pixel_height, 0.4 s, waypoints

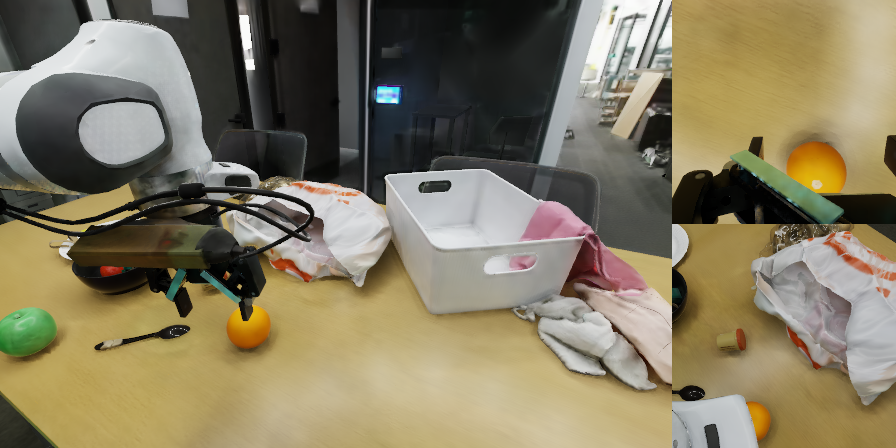R -171 320 347, 5 100 0, -99 5 16, 88. Camera 455, -1 46 89, 100 3 0

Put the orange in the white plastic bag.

R240297109500523505500
